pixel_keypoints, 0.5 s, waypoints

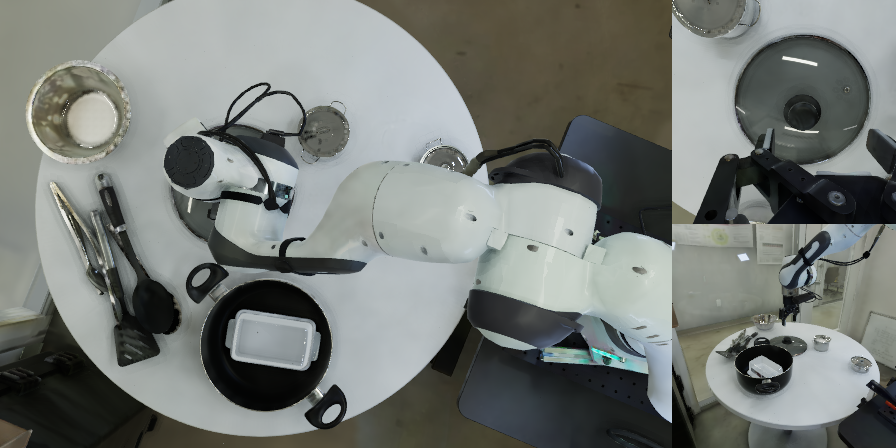R -187 -72 1244, 1 3 100, -16 99 -3, 88. Camera 1393, -1 -5 -100

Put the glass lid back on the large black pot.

R377424545394393542385478540
